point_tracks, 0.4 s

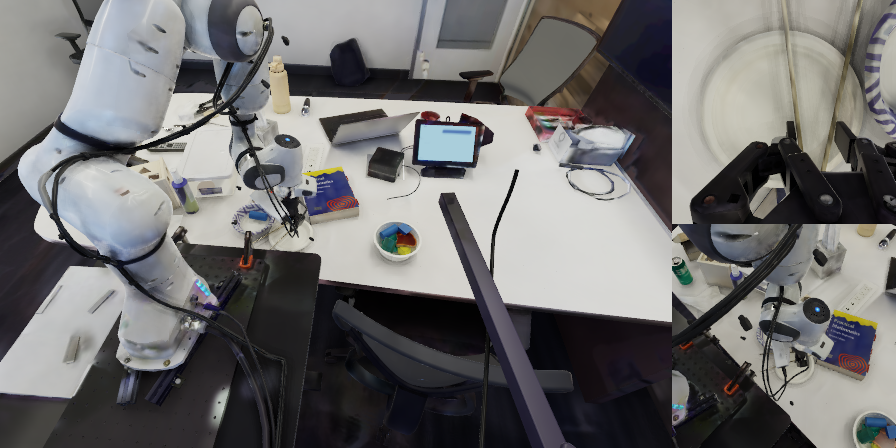R -166 5 1093, -11 66 74, -74 -56 39, 42. Camera 850, 0 -66 -75
0: (287.9, 200.5, 1.005)
1: (294.0, 230.4, 1.082)
2: (282.0, 220.5, 1.105)

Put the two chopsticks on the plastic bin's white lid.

0: (288.6, 201.1, 1.009)
1: (290.5, 227.5, 1.094)
2: (286.6, 224.2, 1.102)
